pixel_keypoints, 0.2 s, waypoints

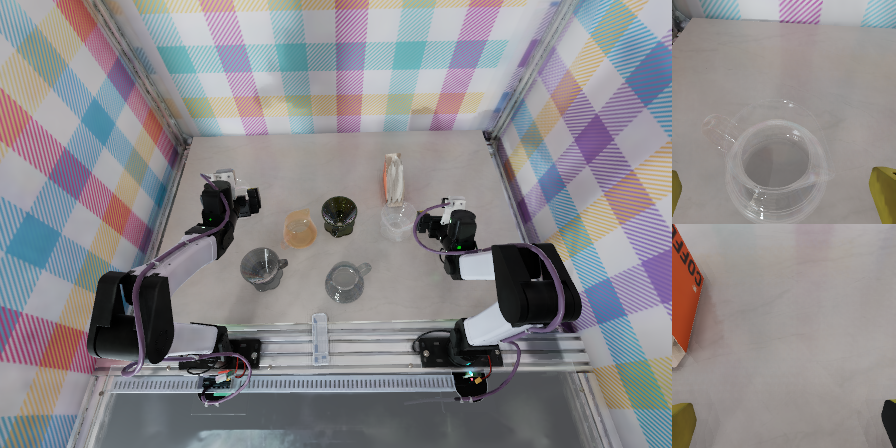R 311 -27 933, 3 -53 85, 100 5 0, 93. L -290 -85 880, -14 -50 85, 99 -14 8, 93. Camera 854, -1 -50 -87

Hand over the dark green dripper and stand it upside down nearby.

L408453494437447502410442517
